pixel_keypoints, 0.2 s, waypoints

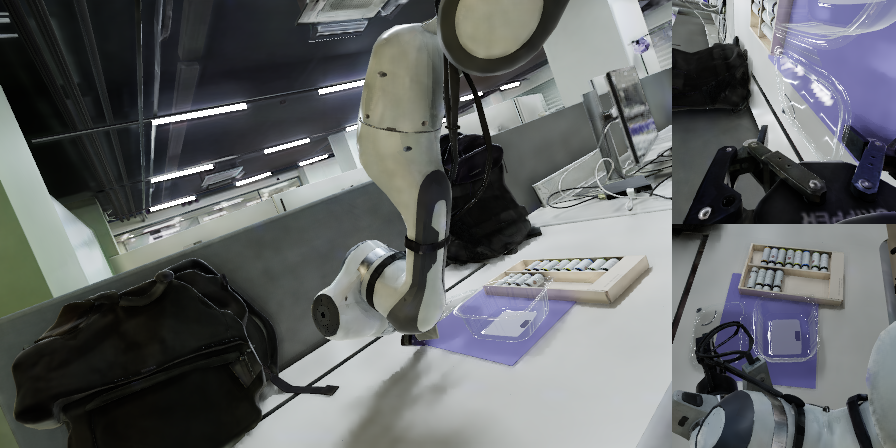R 208 203 806, 66 15 73, 11 95 -29, 82. Camera 362, -37 -93 -5

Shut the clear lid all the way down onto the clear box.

R556648497575595492585653521
